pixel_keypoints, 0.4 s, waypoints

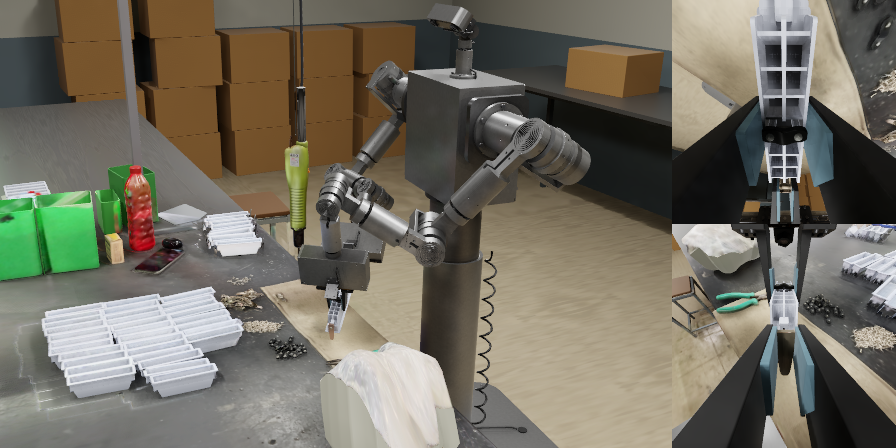R 24 131 1843, -20 81 -56, -97 -8 22, 11. L 4 180 1767, 7 77 63, -97 -9 21, 24. Camera 871, 0 -94 -34

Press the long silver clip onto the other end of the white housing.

R519523498514584499506582497 L498559500495614499509617500
